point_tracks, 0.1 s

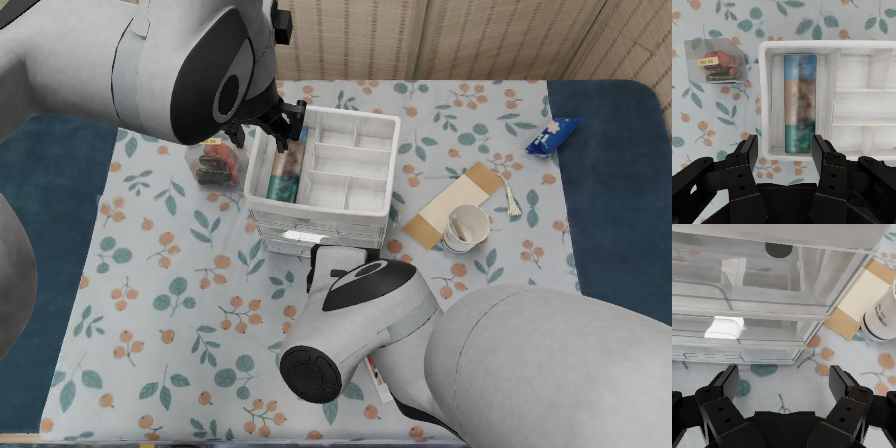R 42 73 808, 21 -25 95, 98 7 -20, 80. L -101 -113 655, 2 32 95, 99 13 -7, 48. Camera 858, -1 -39 -92
0: (347.8, 296.5, 0.695)
1: (331.9, 265.7, 0.818)
2: (391.6, 270.8, 0.798)
10: (242.0, 86.5, 0.542)
11: (285.5, 142.2, 0.653)
12: (235.3, 136.3, 0.658)

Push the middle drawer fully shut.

0: (347.4, 295.9, 0.696)
1: (331.4, 265.4, 0.819)
2: (391.1, 270.4, 0.800)
10: (237.9, 83.0, 0.534)
11: (284.4, 139.5, 0.645)
12: (233.8, 133.4, 0.651)
